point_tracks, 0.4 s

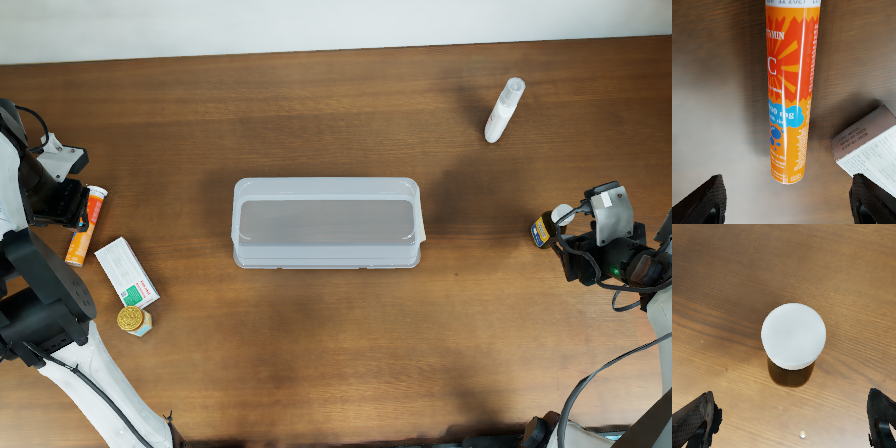R 367 18 857, -22 -27 94, 94 -32 13, 71. L -434 -7 891, -2 44 90, 99 13 -4, 57. Camera 909, 0 -36 -93
0: (629.0, 261.8, 0.745)
1: (547.2, 245.2, 0.852)
2: (599.4, 226.4, 0.863)
10: (29.5, 181.6, 0.783)
11: (88.6, 222.8, 0.889)
12: (42.1, 216.6, 0.893)

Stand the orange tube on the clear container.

0: (629.0, 261.8, 0.745)
1: (546.9, 245.3, 0.851)
2: (599.6, 226.3, 0.863)
10: (51.5, 190.1, 0.842)
11: (105.2, 229.3, 0.946)
12: (61.4, 223.4, 0.951)
